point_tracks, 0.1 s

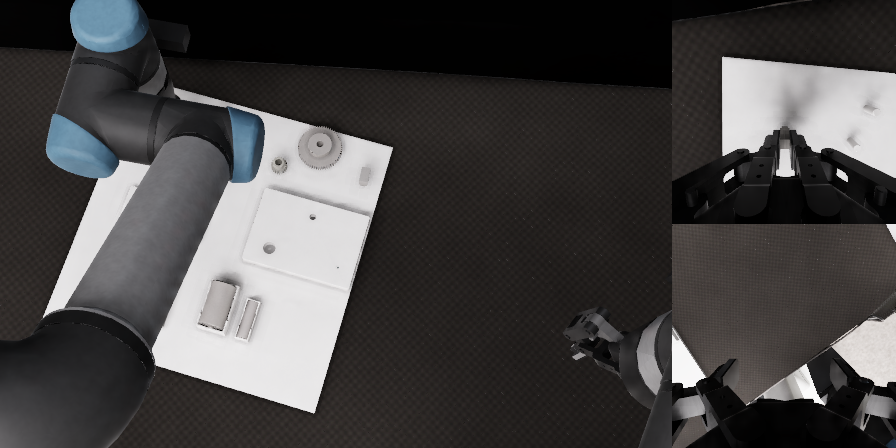R 270 150 791, 1 29 96, 75 63 -20, 85. L -242 -135 1156, 0 29 96, 98 18 -5, 9. Camera 1111, 0 -28 -96
0: (668.8, 365.7, 0.676)
1: (576.9, 345.8, 0.801)
2: (667.6, 420.1, 0.780)
10: (142.1, 88.1, 1.041)
11: (171.3, 128.5, 1.156)
12: (150.9, 124.8, 1.157)

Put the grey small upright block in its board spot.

0: (668.7, 365.7, 0.676)
1: (576.9, 345.8, 0.801)
2: (667.5, 420.2, 0.780)
10: (140.3, 84.8, 1.032)
11: (166.8, 125.1, 1.146)
12: (152.5, 122.5, 1.147)
